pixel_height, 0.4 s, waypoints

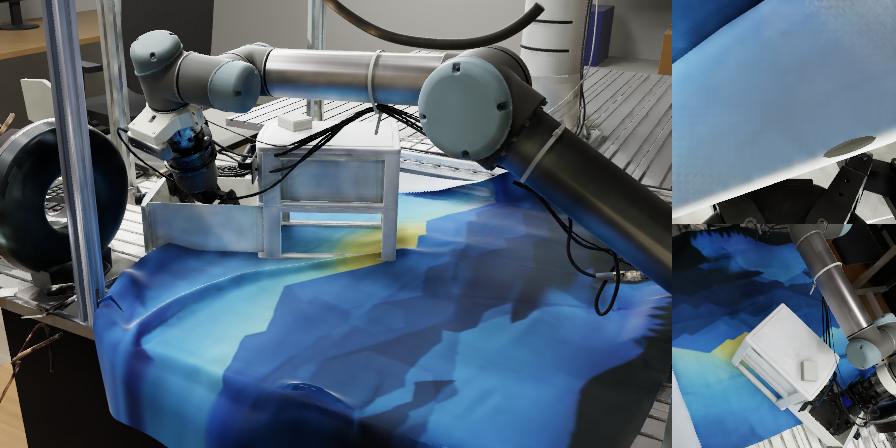R -225 541 1349, 10 89 45, -84 -16 51, 87. Camera 564, 0 37 93, 100 -1 0

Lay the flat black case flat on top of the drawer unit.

R212223022500500500499
